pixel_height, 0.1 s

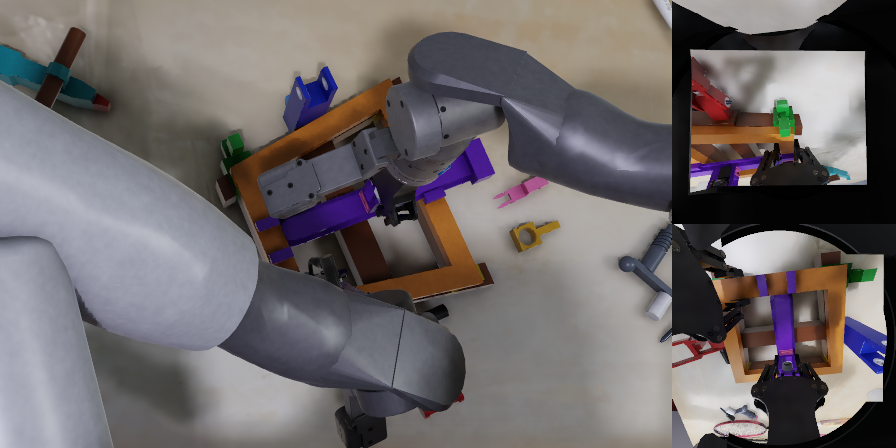R 193 783 226, 4 100 2, -34 -1 94, 27. L 105 804 127, -15 94 32, -92 -1 -39, 26. Camera 848, 18 96 23, 98 -18 0

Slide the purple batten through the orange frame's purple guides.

R379195065500500500487 L298286045501501499488
